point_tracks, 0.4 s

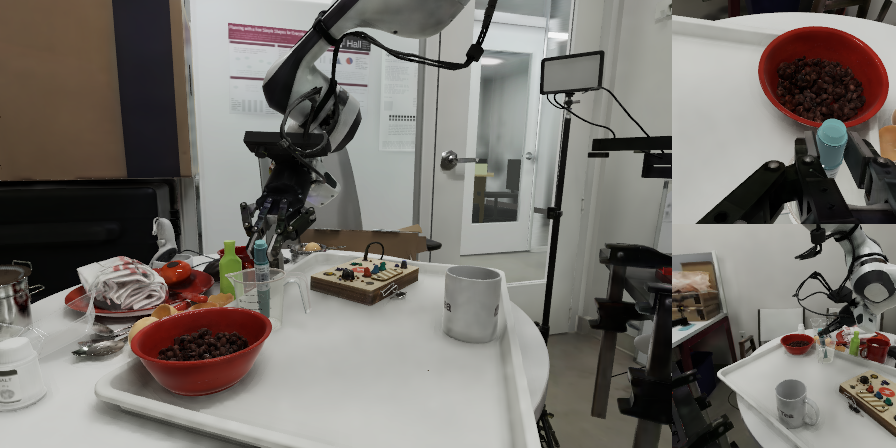R -112 41 605, -20 75 -63, -97 -8 22, 21. Camera 276, 0 -99 -17
0: (284.8, 195.8, 0.681)
1: (275.3, 252.3, 0.601)
2: (250.0, 249.7, 0.610)

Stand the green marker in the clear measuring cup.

0: (283.8, 200.4, 0.688)
1: (267.2, 256.5, 0.610)
2: (254.8, 254.9, 0.614)
